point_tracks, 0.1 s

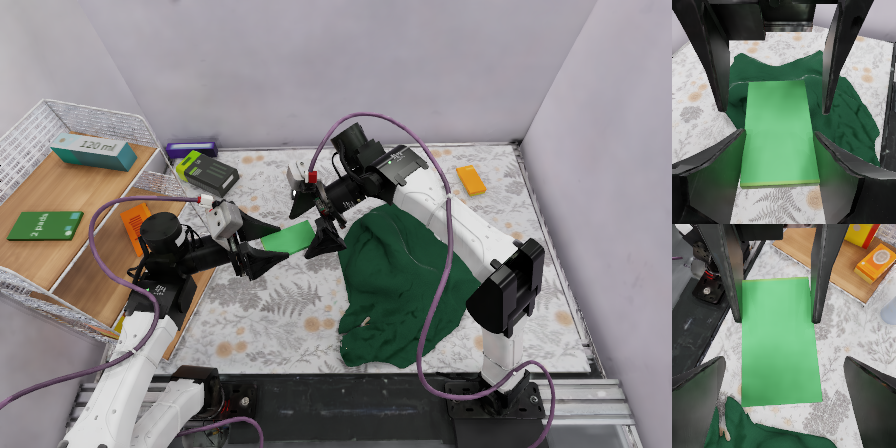R -67 17 721, -85 51 15, -37 -77 53, 92. L -109 33 705, 92 -29 24, 38 77 -52, 56. Camera 903, -3 -55 -84
0: (354.2, 200.7, 0.702)
1: (310.5, 256.6, 0.691)
2: (292.2, 211.3, 0.750)
10: (213.9, 261.9, 0.675)
11: (284.2, 258.1, 0.685)
12: (272.1, 226.1, 0.724)

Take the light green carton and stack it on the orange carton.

0: (354.3, 200.6, 0.700)
1: (310.2, 255.9, 0.690)
2: (292.2, 211.9, 0.747)
10: (213.9, 261.9, 0.675)
11: (280.8, 249.2, 0.695)
12: (275.2, 234.3, 0.714)
